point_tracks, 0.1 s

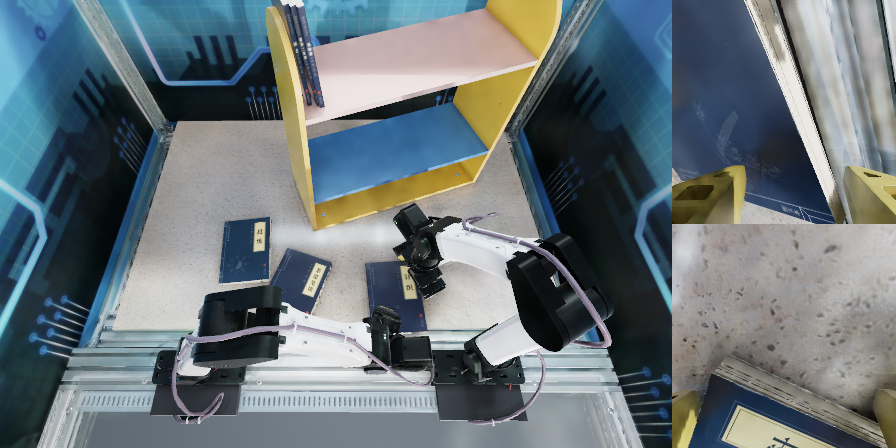R 198 126 888, 2 42 91, 47 80 -38, 88. L 103 242 819, 16 -1 99, -32 95 6, 50. Camera 849, -1 -50 -86
0: (424.0, 258.2, 0.779)
1: (402.6, 255.9, 0.908)
2: (426.0, 292.3, 0.868)
10: (377.7, 345.0, 0.701)
11: (375.0, 340.9, 0.821)
12: (384.8, 313.2, 0.817)

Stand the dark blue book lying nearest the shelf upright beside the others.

0: (425.0, 264.1, 0.776)
1: (401.3, 266.3, 0.903)
2: (426.4, 301.7, 0.857)
10: (377.8, 348.7, 0.683)
11: (380.4, 328.3, 0.806)
12: (388.1, 305.7, 0.786)
